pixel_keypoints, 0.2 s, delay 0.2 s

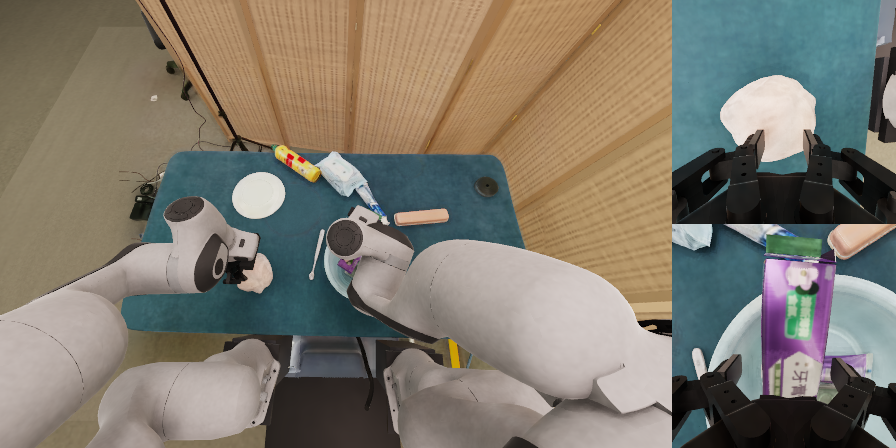R 68 59 774, 16 10 98, 86 47 -19, 84. L -276 138 727, 1 51 86, -5 86 -51, 38. Camera 846, -1 -37 -93

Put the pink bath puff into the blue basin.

R522516425508507439541533434 L394544500407582500411555500
